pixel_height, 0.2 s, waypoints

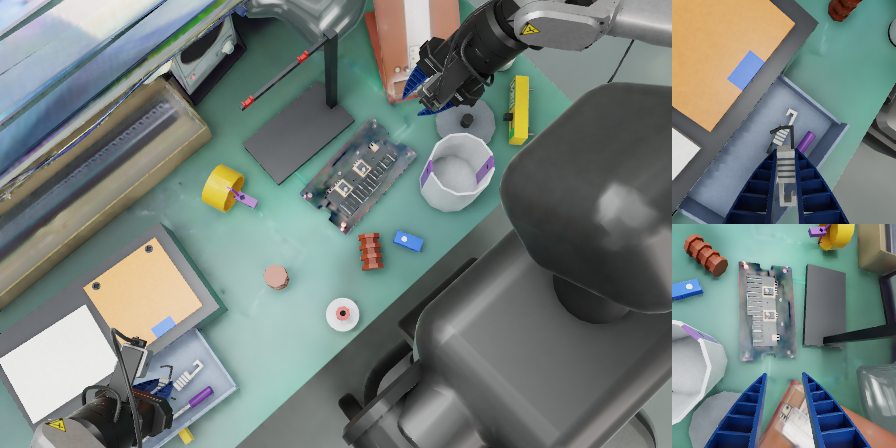R 139 1026 417, -49 85 -18, -70 -26 66, 35. L -286 1073 -63, 24 92 31, 96 -17 -24, 15. Camera 1202, 0 98 19, 100 0 0

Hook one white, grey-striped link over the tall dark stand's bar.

R380105256510493507499 L210344149504454458485
